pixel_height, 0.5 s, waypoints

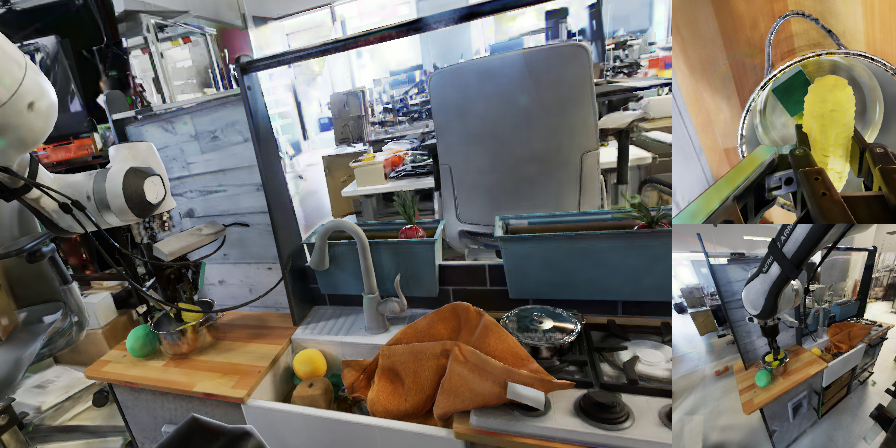R -379 358 732, -1 100 -1, -54 -1 -84, 31. Camera 424, -6 30 95, 98 19 0

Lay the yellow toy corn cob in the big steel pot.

R188320049501500499469
